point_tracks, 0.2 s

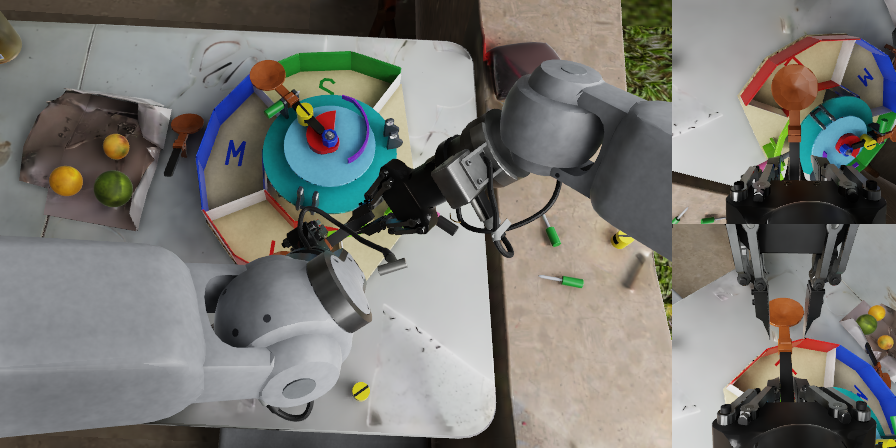R 22 3 733, -61 34 72, -56 -82 -8, 14. L -5 26 686, 10 -16 98, -57 -82 -8, 33. Camera 896, 0 -37 -93
0: (419.5, 190.7, 0.647)
1: (360.6, 237.1, 0.735)
2: (345.9, 215.5, 0.732)
10: (318.8, 269.0, 0.568)
11: (319.5, 227.0, 0.684)
12: (344.6, 263.2, 0.688)

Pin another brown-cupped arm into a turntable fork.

0: (419.0, 190.3, 0.647)
1: (357.9, 232.5, 0.735)
2: (349.2, 219.8, 0.733)
10: (318.7, 269.1, 0.569)
11: (319.5, 227.2, 0.684)
12: (344.4, 263.1, 0.688)
